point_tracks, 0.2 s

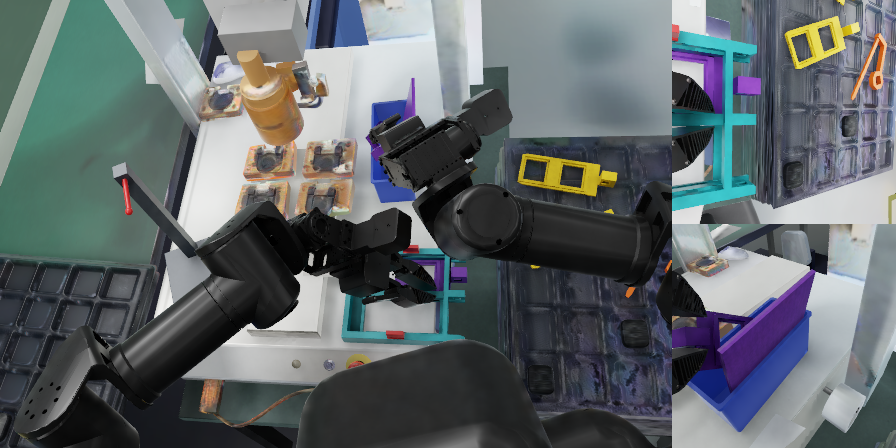R 74 -114 1002, -21 -16 97, 48 85 24, 26. L 131 100 994, 76 37 54, -11 89 -45, 11. Camera 967, -18 -47 -86
0: (410.4, 151.9, 0.886)
1: (378.3, 134.2, 0.996)
2: (392.4, 161.0, 1.007)
10: (364.7, 264.5, 0.929)
11: (423.7, 301.2, 0.987)
12: (424.7, 282.0, 1.001)

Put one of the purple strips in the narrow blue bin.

0: (411.9, 153.1, 0.879)
1: (379.1, 134.9, 0.989)
2: (393.6, 162.5, 1.001)
10: (363.6, 263.7, 0.930)
11: (422.5, 296.3, 0.991)
12: (423.0, 283.8, 1.000)
